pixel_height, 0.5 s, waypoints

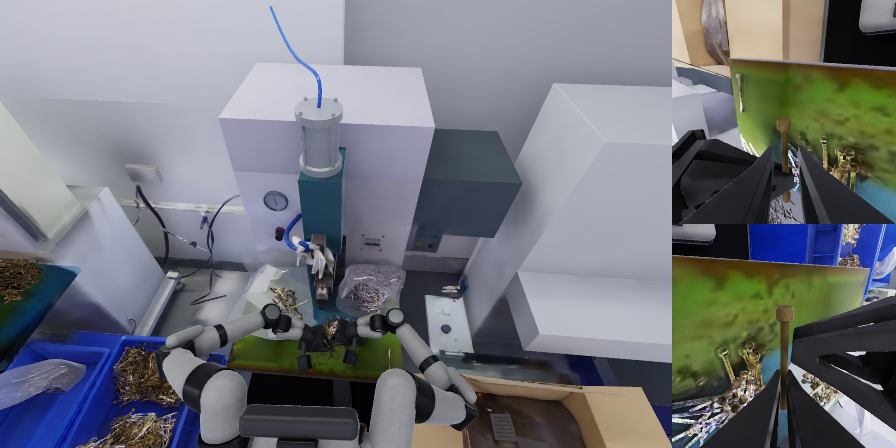R -12 1099 491, -67 74 1, -74 -67 4, 5. L -29 1091 461, 66 74 -12, -74 67 6, 18. Camera 1201, 0 72 69, 100 0 0

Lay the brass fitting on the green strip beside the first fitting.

R376345093498503432496 L307331121496437526501
